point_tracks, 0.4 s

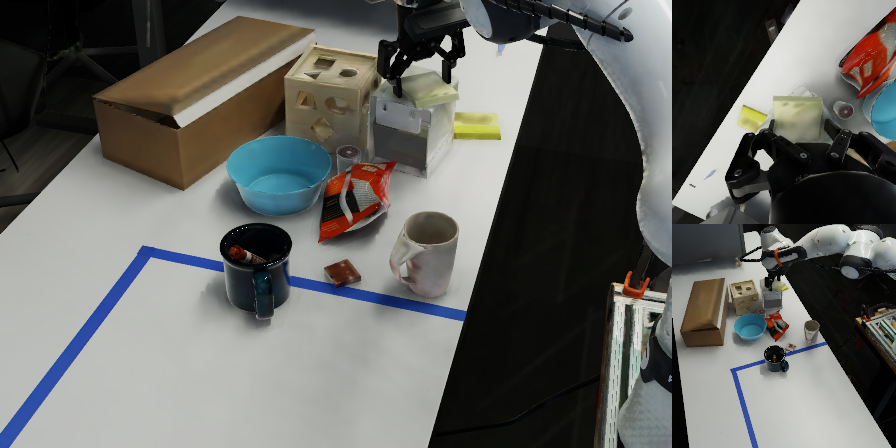R 147 -230 1600, 8 78 62, -92 30 -25, 85. Camera 920, 0 -80 -60
0: (420.2, 25.1, 1.525)
1: (449.6, 81.2, 1.613)
2: (394.2, 97.4, 1.587)

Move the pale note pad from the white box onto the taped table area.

0: (421.7, 24.4, 1.524)
1: (451.1, 80.6, 1.612)
2: (395.8, 96.9, 1.585)
